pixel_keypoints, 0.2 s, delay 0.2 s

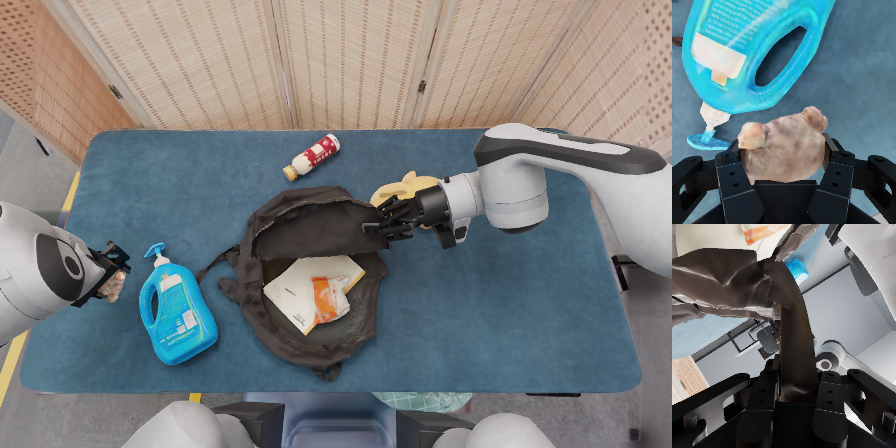R 63 3 725, -95 29 10, 8 55 -83, 10. L -488 124 792, 0 39 92, -59 74 -32, 58. Camera 878, -1 -40 -92

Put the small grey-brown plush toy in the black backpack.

R589476500530498495532506506 L269566483296601493308578478
